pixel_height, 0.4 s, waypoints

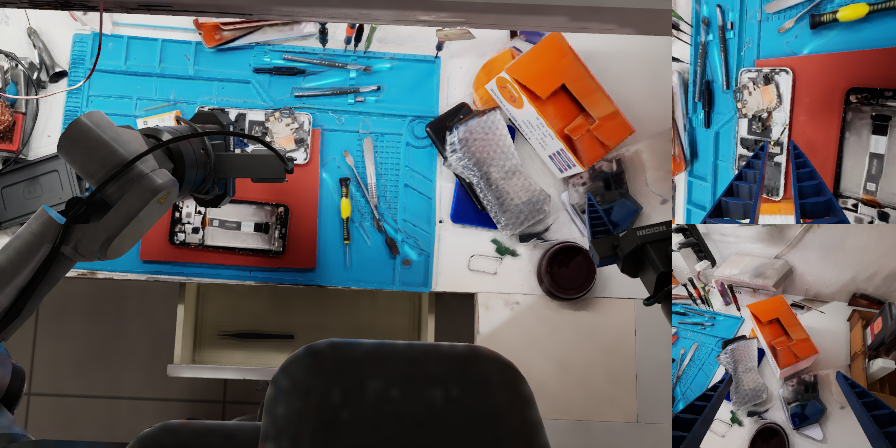R 342 894 186, -17 60 79, 98 -1 21, 101. L -129 1062 274, 37 88 30, 1 32 -95, 21. Camera 1120, 0 99 17, 100 0 0

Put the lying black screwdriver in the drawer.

L273078081513501503501
